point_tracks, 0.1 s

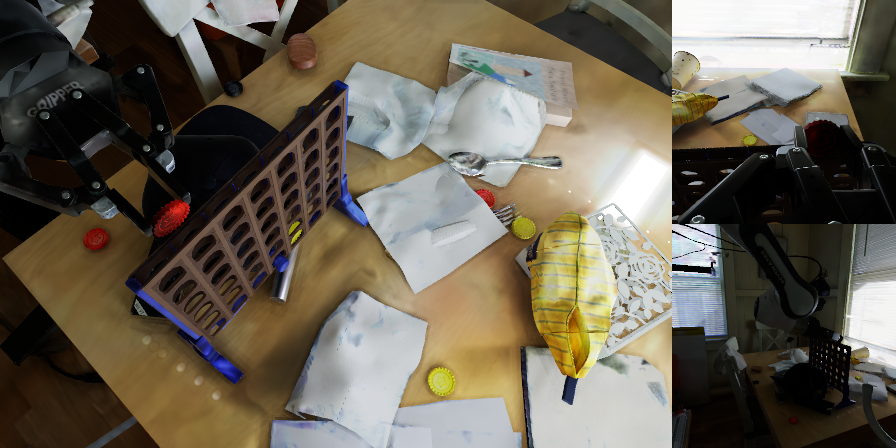R -130 -14 314, 70 71 4, -65 66 -36, 30. Camera 548, 1 -45 -89
0: (37.8, 86.3, 0.310)
1: (184.3, 183.5, 0.323)
2: (129.0, 228.1, 0.305)

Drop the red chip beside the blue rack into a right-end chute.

0: (41.8, 83.9, 0.305)
1: (174.8, 193.1, 0.309)
2: (152.5, 211.6, 0.302)
